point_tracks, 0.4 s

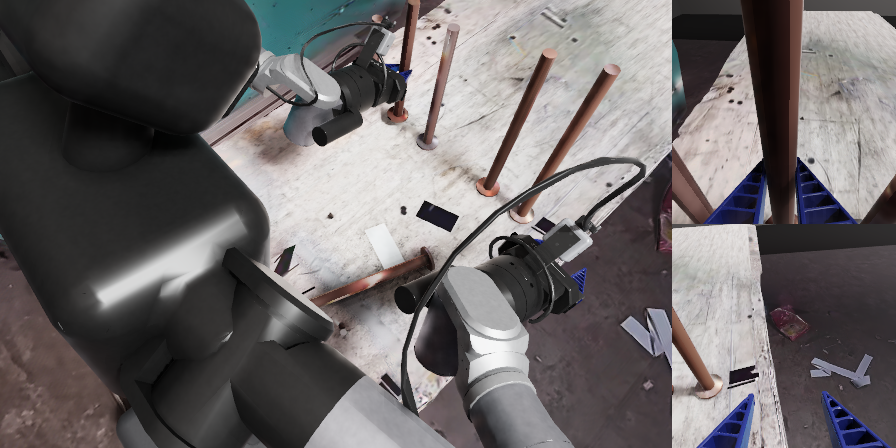R 354 52 709, 78 -26 57, 55 72 -42, 51. L 142 -320 961, 67 -47 58, 73 58 -36, 22. Camera 824, -1 -50 -86
0: (525.2, 284.2, 0.641)
1: (551.1, 240.6, 0.724)
2: (586.7, 275.8, 0.694)
10: (368.3, 86.9, 0.892)
11: (412.7, 74.0, 0.953)
12: (396.8, 64.5, 0.968)

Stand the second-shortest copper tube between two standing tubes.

0: (525.2, 284.0, 0.641)
1: (551.1, 240.3, 0.724)
2: (587.0, 275.8, 0.694)
10: (367.5, 95.8, 0.914)
11: (407.2, 79.8, 0.978)
12: (399.8, 75.2, 0.985)
